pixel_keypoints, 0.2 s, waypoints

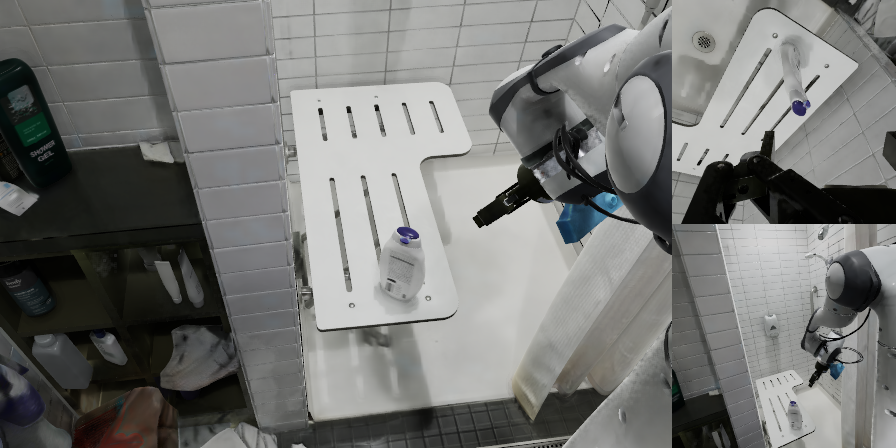R 271 -23 1006, -33 36 87, -76 44 -48, 87. Camera 877, 0 -63 -77

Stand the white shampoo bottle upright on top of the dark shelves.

R682449564655465556621511555
